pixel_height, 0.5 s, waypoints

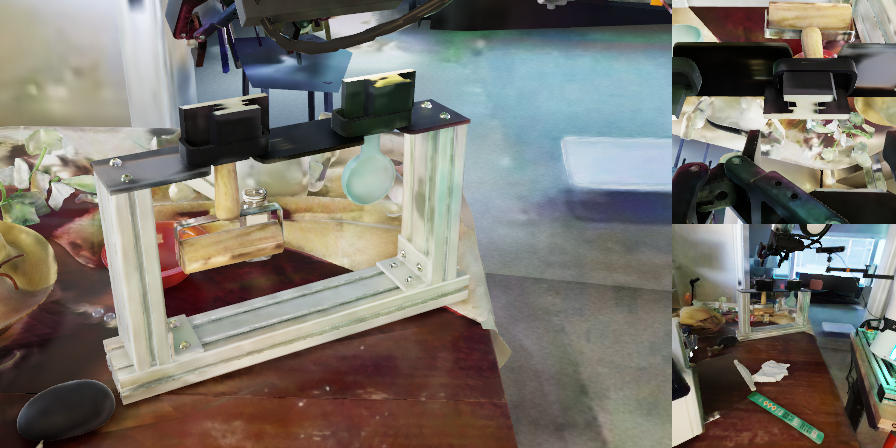R -89 223 749, -24 84 49, -90 0 -44, 88. Camera 610, 0 48 88, 100 0 0

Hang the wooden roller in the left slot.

R243056386498499497500
